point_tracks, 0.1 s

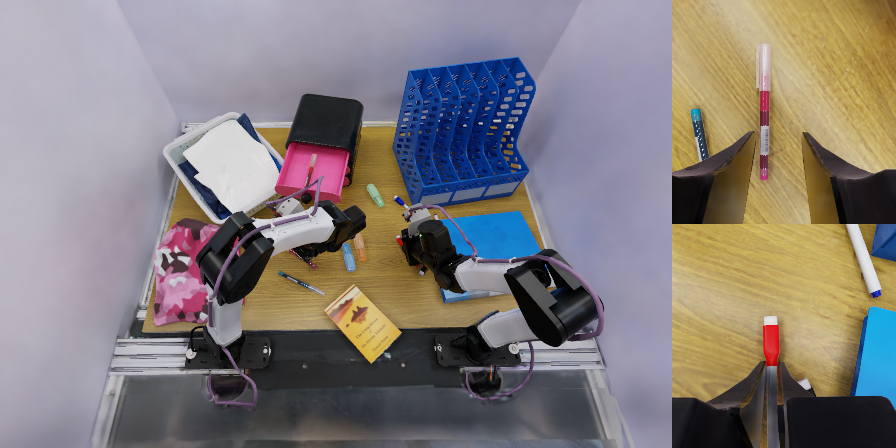R 197 62 1041, -31 -33 89, 91 -36 19, 9. L -92 54 999, -55 -2 83, 57 -74 36, 38. Camera 962, 0 -49 -87
0: (428.9, 264.3, 0.934)
1: (401.5, 247.9, 1.038)
2: (410.6, 244.0, 1.044)
10: (325.4, 247.5, 0.899)
11: (308.3, 236.0, 1.009)
12: (295.3, 252.3, 0.989)

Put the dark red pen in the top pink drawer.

0: (427.9, 258.4, 0.922)
1: (401.0, 238.7, 1.022)
2: (407.5, 236.1, 1.026)
10: (323.4, 250.7, 0.900)
11: (305.2, 238.8, 1.008)
12: (292.0, 254.9, 0.986)
